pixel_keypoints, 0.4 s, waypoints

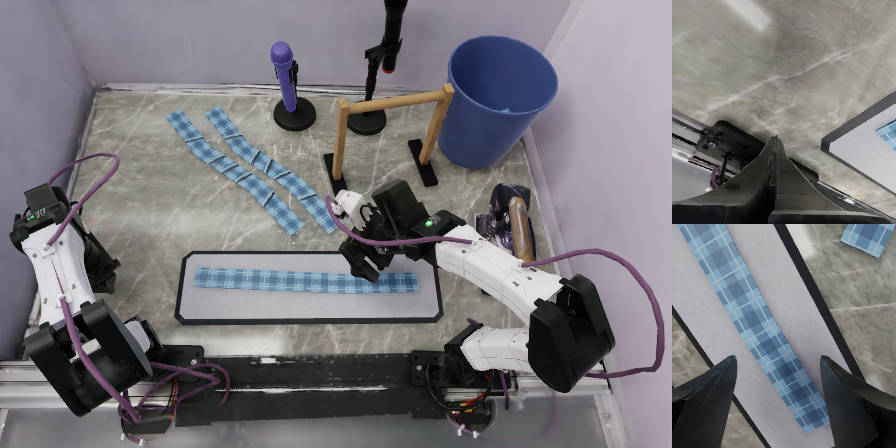R 51 67 979, -60 16 79, 46 -74 49, 69. L -440 120 924, -16 38 91, 73 -58 37, 0. Camera 980, 6 -49 -87

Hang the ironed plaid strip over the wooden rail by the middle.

R496551560452606529456545531
